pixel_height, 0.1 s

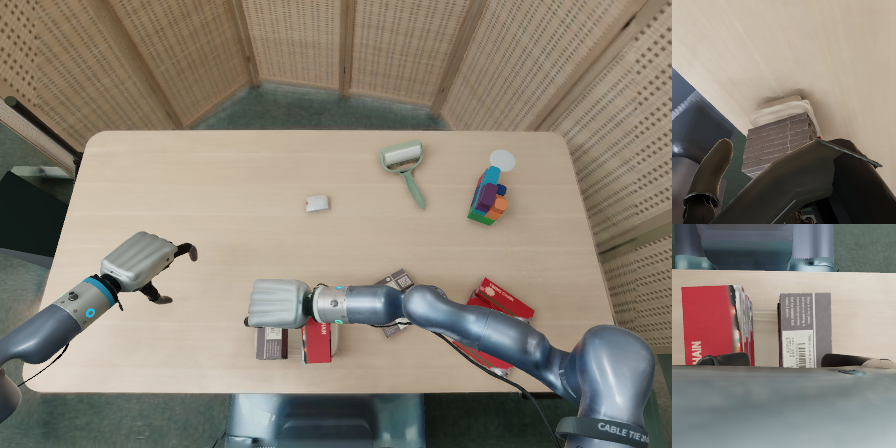R -110 719 72, -6 93 -36, -100 -6 1, 54, tips -20 91 122, -37 135 138, -41 83 88, -49 72 69, -62 80 53. L -300 686 154, 43 88 -20, 41 1 91, 76, tips 17 77 131, 31 139 140, 31 77 82, 45 70 68, 61 81 61. Camera 897, 0 93 36, 100 0 0

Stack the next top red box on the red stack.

R311319181496519498507t500501500i500499500r500500500 L179277211500500500506t500501500i500499500
